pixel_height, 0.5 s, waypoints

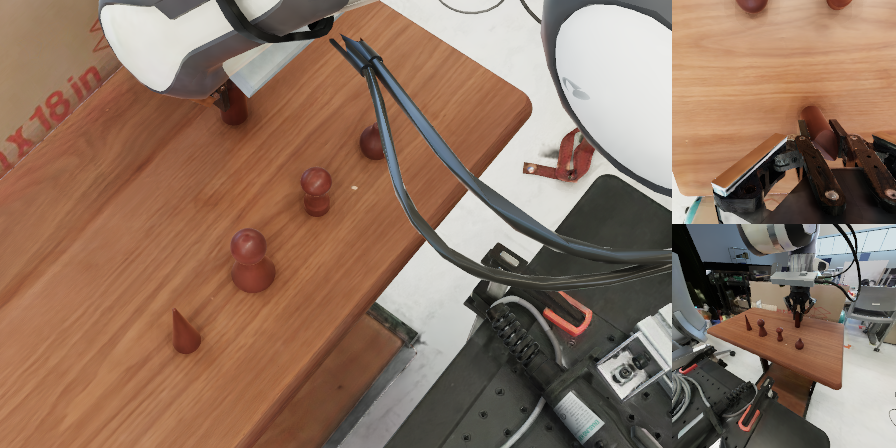R -98 782 515, 0 100 0, -65 0 -76, 27. Camera 831, 0 90 43, 100 0 0

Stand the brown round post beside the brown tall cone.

R194139094500500499473
